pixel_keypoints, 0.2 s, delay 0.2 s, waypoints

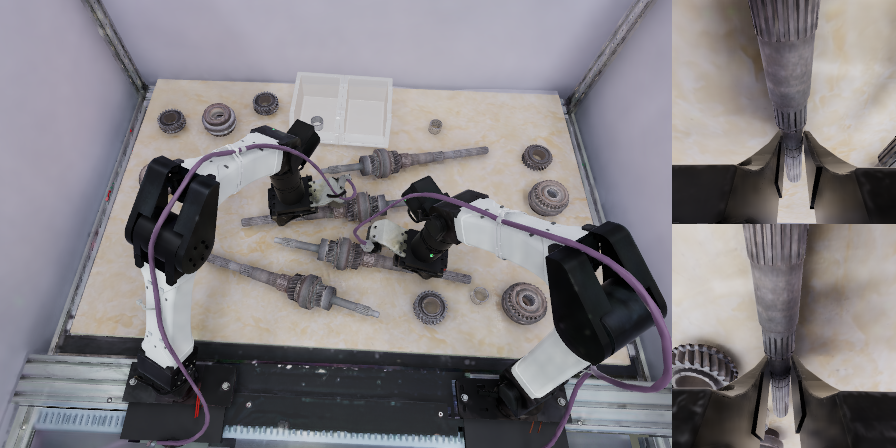R 185 98 875, -21 44 87, 18 -86 48, 20. L -117 -16 930, 11 47 88, 9 87 -48, 20. Camera 840, 0 -46 -89

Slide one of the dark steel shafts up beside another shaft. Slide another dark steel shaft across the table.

R603529504574566509575553497 L437443500453491506452479495
